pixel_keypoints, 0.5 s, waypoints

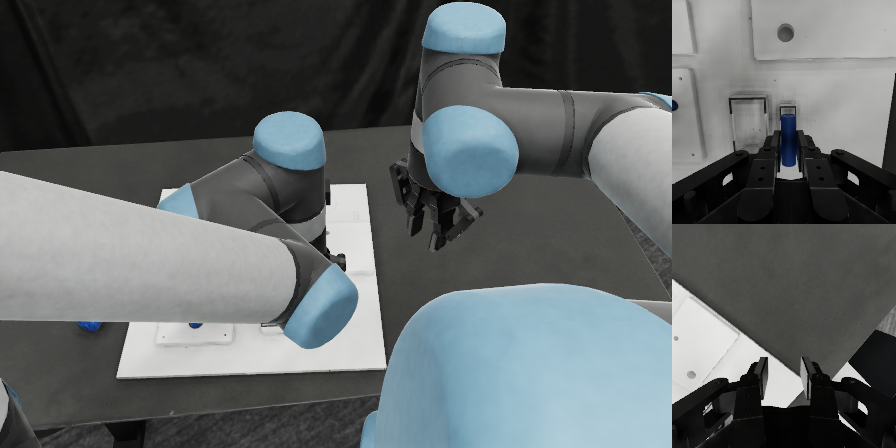R 121 9 738, -1 68 74, 67 55 -50, 30. L -50 103 803, 0 68 74, 100 -3 3, 13. Camera 726, 0 -68 -74

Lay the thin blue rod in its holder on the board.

R603410500575494502605527498 L462534513472612511458613511
